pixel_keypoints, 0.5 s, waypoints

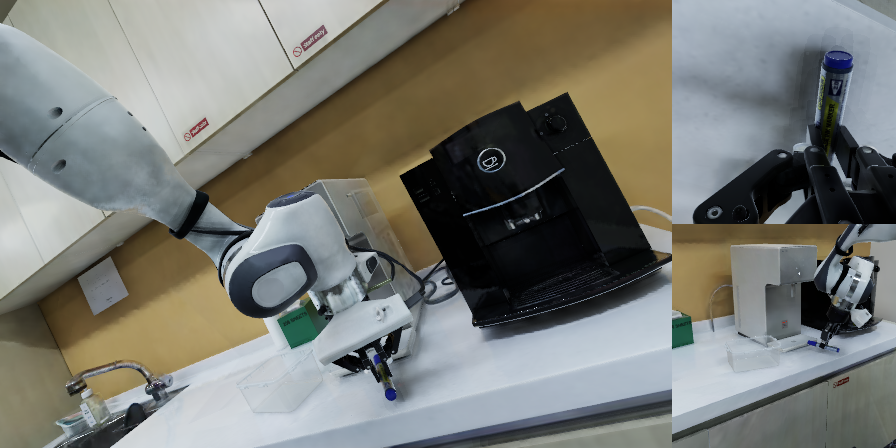R 79 254 568, 41 84 34, -90 44 -1, 18. Camera 273, -45 -89 3

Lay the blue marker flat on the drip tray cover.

R489629516532690521523690541
